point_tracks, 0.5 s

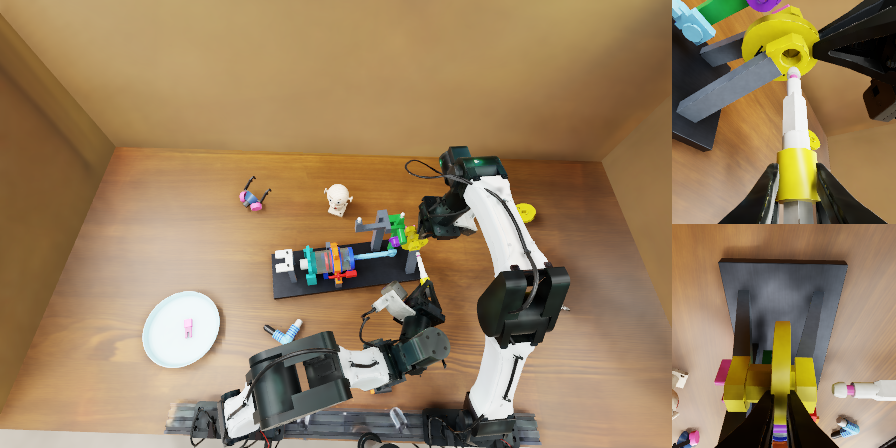R 208 25 834, -29 49 82, 12 87 -48, 9. L 205 145 797, 33 -71 62, 42 -48 -77, 21. Camera 895, 0 -49 -87
0: (450.1, 208.2, 0.736)
1: (420.8, 229.2, 0.841)
2: (423.7, 239.9, 0.827)
10: (415.2, 334.5, 0.723)
11: (430.8, 284.0, 0.781)
12: (419.8, 290.0, 0.813)

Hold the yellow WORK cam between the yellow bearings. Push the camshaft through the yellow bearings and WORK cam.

0: (451.1, 208.0, 0.732)
1: (422.1, 230.5, 0.836)
2: (424.2, 237.9, 0.827)
10: (415.2, 334.5, 0.722)
11: (429.3, 285.0, 0.786)
12: (421.4, 289.2, 0.808)
